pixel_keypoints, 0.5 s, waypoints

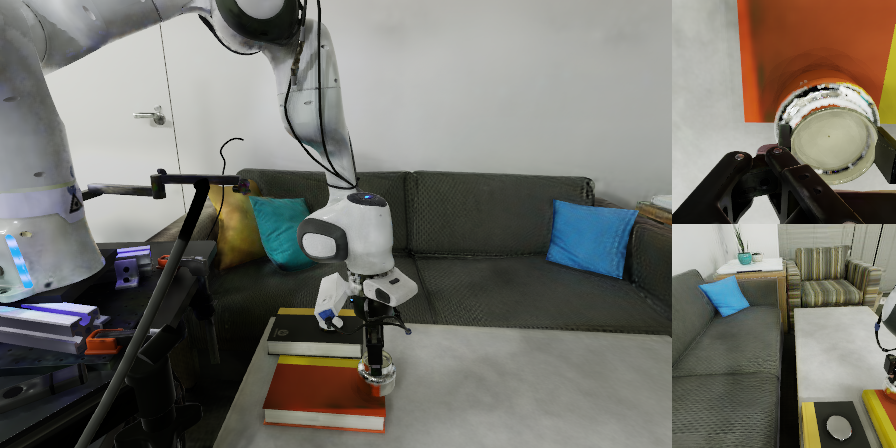R 82 280 756, 8 95 31, 9 -32 94, 60. Camera 617, 0 -95 -32

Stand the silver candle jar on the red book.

R499614505503701531504682480
